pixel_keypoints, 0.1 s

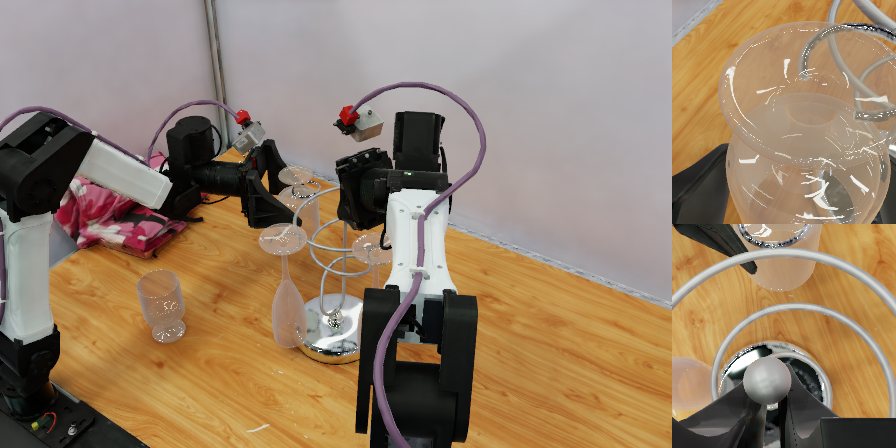R 14 -22 932, -53 -11 84, 81 -35 46, 6. L -61 -33 1057, 98 11 -16, -19 58 -79, 68. Camera 820, 0 -78 -62

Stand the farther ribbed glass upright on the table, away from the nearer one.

R558490500504481501515474499 L386441515449464523457434513
